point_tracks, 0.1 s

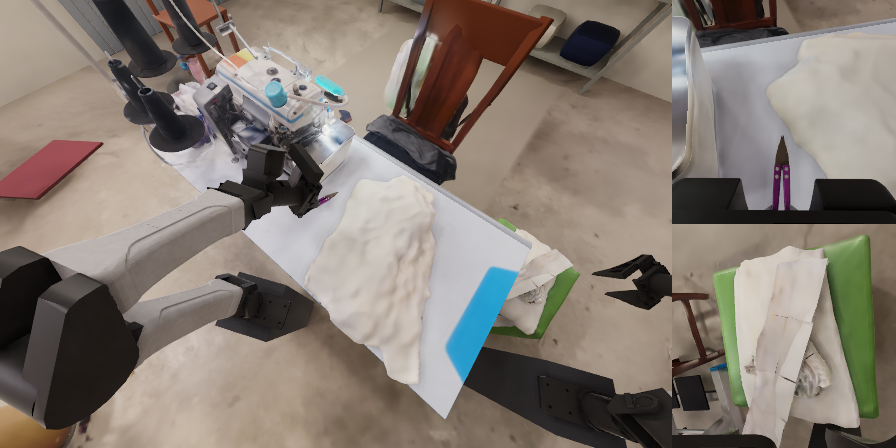R 852 192 669, -4 2 100, 55 83 0, 74. L -60 -57 585, 64 -14 75, 56 76 -34, 12. Camera 586, 0 -40 -92
0: (664.7, 296.6, 0.549)
1: (596.2, 272.0, 0.669)
2: (612.3, 296.7, 0.669)
10: (277.5, 206.6, 0.494)
11: (317.4, 207.6, 0.579)
12: (311.4, 199.4, 0.590)

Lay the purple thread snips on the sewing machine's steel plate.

0: (664.7, 296.6, 0.549)
1: (596.2, 272.1, 0.669)
2: (612.3, 296.7, 0.669)
10: (282.3, 192.4, 0.452)
11: (317.2, 185.2, 0.547)
12: (311.7, 180.3, 0.550)
